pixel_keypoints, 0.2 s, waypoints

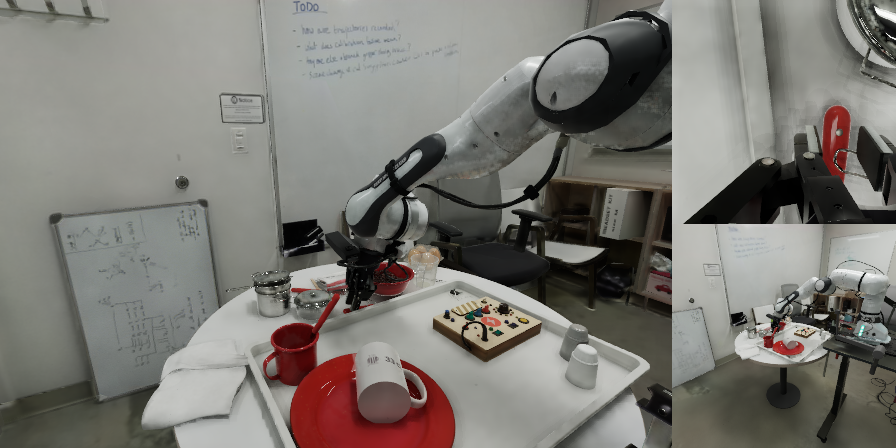R 43 207 845, -26 93 25, -36 -33 87, 26. Camera 445, -3 -97 -26

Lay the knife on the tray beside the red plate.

R532553504522620509517609501
